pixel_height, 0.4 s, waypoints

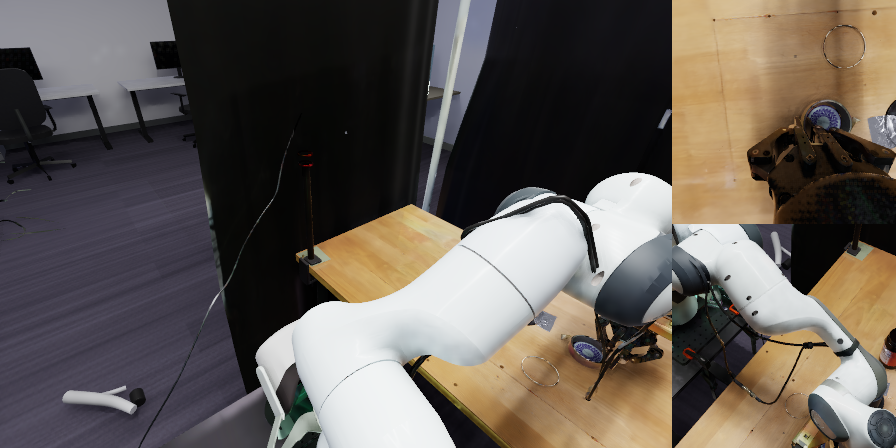R 644 701 512, -24 96 -16, -55 0 83, 15. Camera 722, 0 53 85, 100 0 0

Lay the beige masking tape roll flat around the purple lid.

R613352049500500500509
